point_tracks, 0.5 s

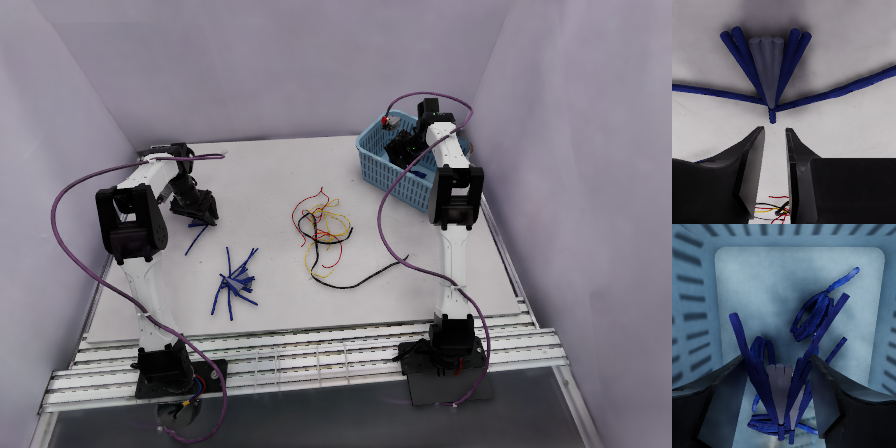R 199 -183 1096, -47 17 87, 61 -65 45, 51. L -373 -14 1030, 1 57 82, 20 -81 56, 20. Camera 864, -1 -57 -82
0: (424.5, 153.5, 0.992)
1: (392.6, 173.0, 1.080)
2: (404.3, 160.2, 1.112)
10: (198.1, 193.8, 0.932)
11: (214.2, 214.1, 1.042)
12: (208.9, 224.8, 1.019)

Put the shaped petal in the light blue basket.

0: (421.6, 157.2, 1.007)
1: (392.3, 177.4, 1.097)
2: (402.9, 165.7, 1.127)
10: (199.8, 197.7, 0.939)
11: (215.7, 217.6, 1.049)
12: (210.2, 228.4, 1.026)
